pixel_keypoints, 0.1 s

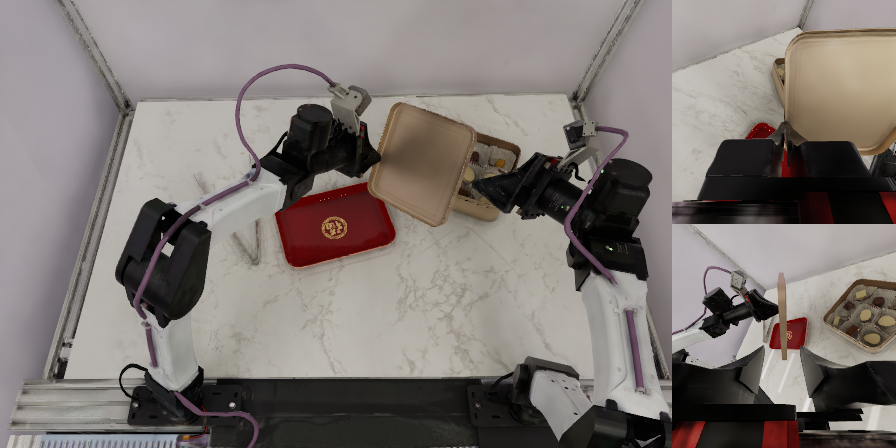R 254 -66 815, -61 -56 56, 69 -3 72, 56. L 74 -133 966, 73 -34 59, 68 41 -61, 2. Camera 955, -3 -50 -86

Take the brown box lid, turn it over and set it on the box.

R706494519634433516655434516 L492423499542399500536394497
